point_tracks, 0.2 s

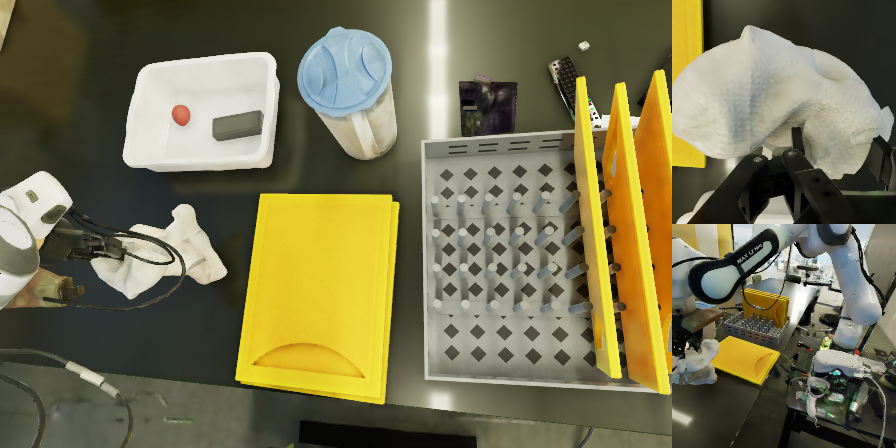R -398 54 768, 21 24 95, -98 6 20, 48. Camera 906, -24 -25 -94
0: (51.3, 240.9, 0.654)
1: (124.9, 253.8, 0.761)
2: (91.1, 255.7, 0.775)

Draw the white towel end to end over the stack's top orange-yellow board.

0: (102.2, 218.0, 0.636)
1: (160.9, 235.9, 0.746)
2: (146.7, 237.1, 0.752)
